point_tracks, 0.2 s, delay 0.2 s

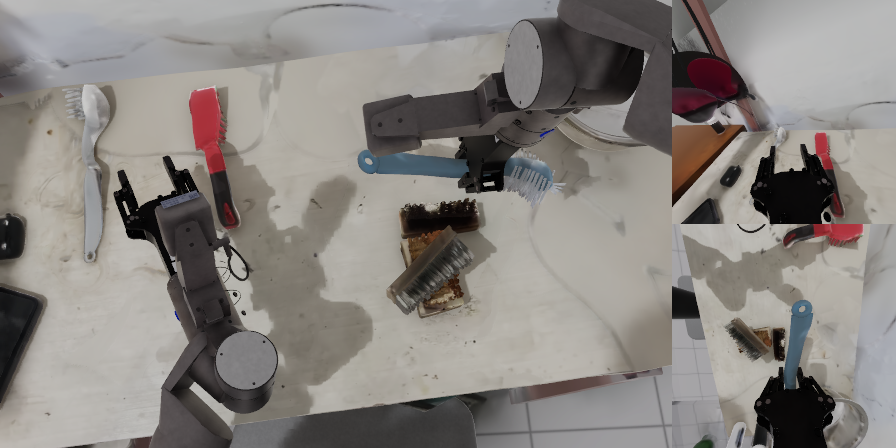R 147 -62 750, -12 25 96, -8 -97 24, 23. L -216 -56 762, -45 -80 39, 89 -34 32, 45. Camera 850, -3 -31 -95
0: (504.4, 127.9, 0.634)
1: (468.6, 187.1, 0.745)
2: (463.7, 150.7, 0.755)
10: (185.2, 261.9, 0.715)
11: (175.0, 166.9, 0.773)
12: (119.8, 184.6, 0.752)

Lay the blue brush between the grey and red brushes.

0: (441.7, 93.3, 0.630)
1: (425.4, 140.4, 0.747)
2: (418.6, 124.2, 0.750)
10: (209.2, 278.3, 0.720)
11: (202.5, 174.2, 0.762)
12: (147.0, 184.9, 0.730)
